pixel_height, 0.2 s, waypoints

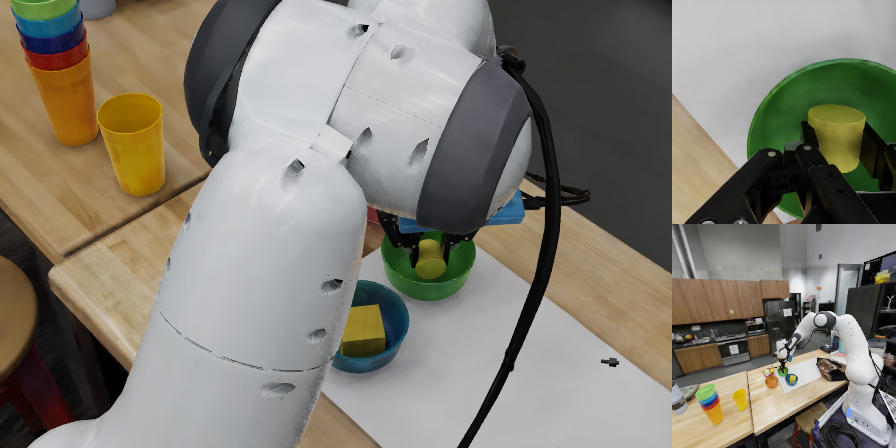R 116 916 841, 0 100 -1, -99 0 -11, 34. Camera 965, 0 71 70, 100 0 0

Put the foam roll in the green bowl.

R428257042501498501466
